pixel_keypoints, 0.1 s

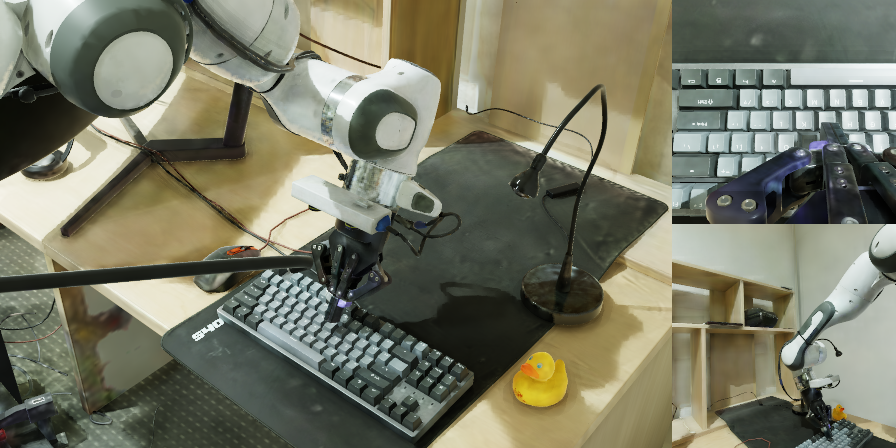R -3 121 1142, -30 93 21, -75 -37 55, 0. Camera 814, 0 -82 -57

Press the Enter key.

R545529468520657470512650468
